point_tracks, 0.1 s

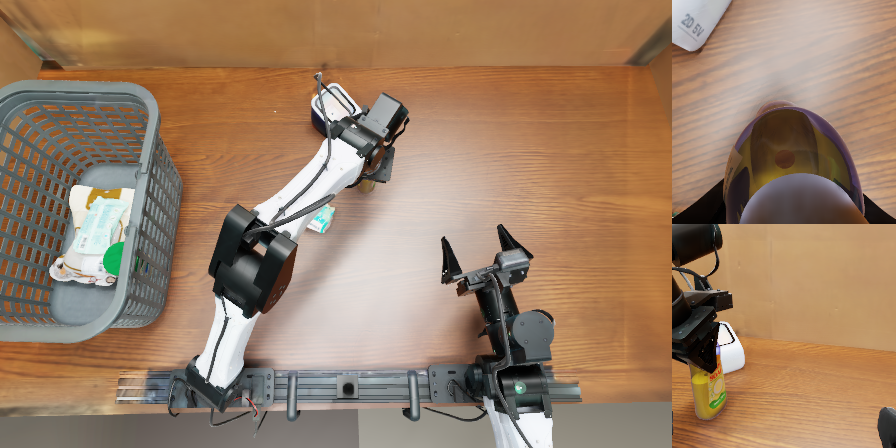R 239 23 730, -21 -92 32, 98 -20 7, 98. L 68 -121 880, 12 -1 99, 98 16 -12, 37. Camera 896, 0 -33 -95
0: (496.9, 305.6, 0.692)
1: (441.1, 244.5, 0.726)
2: (506.0, 230.6, 0.734)
10: (365.7, 157.7, 0.761)
11: (382.3, 168.0, 0.877)
12: (355.2, 164.1, 0.884)

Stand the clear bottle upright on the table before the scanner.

10: (365.3, 157.6, 0.761)
11: (390.1, 168.9, 0.875)
12: (347.6, 163.0, 0.886)
